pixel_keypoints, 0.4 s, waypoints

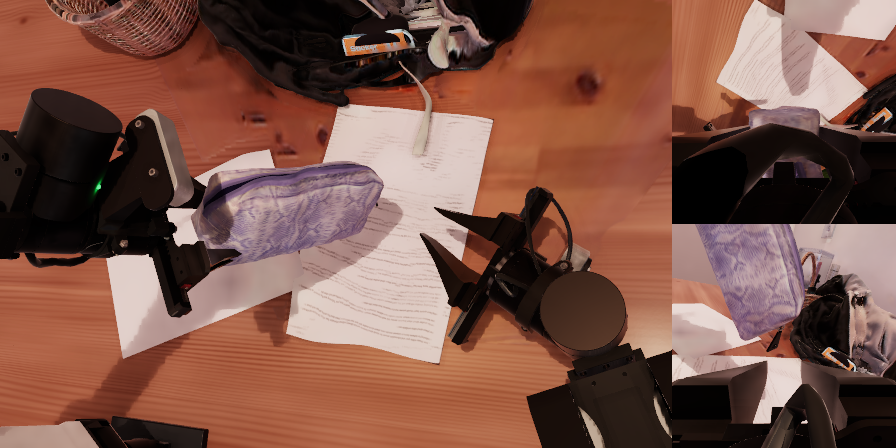R 102 3 657, -69 -51 51, 44 -86 -28, 29. L -104 4 608, 65 7 75, -35 -86 38, 54. Camera 744, -39 -22 -89

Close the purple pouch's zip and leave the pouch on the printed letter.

R698602506587530501609474508 L266480457379478458391523482
